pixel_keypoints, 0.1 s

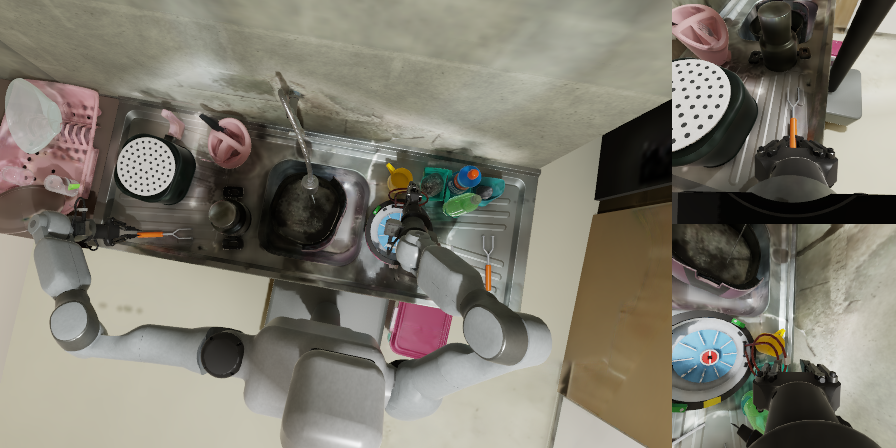R 226 -108 1292, 9 -57 82, 10 -81 -58, 39. L -666 30 1432, 48 5 88, 3 100 -8, 14. Camera 1490, 0 -9 -100

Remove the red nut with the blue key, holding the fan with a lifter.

R576484488573461487575441491 L272511504304520504304509504
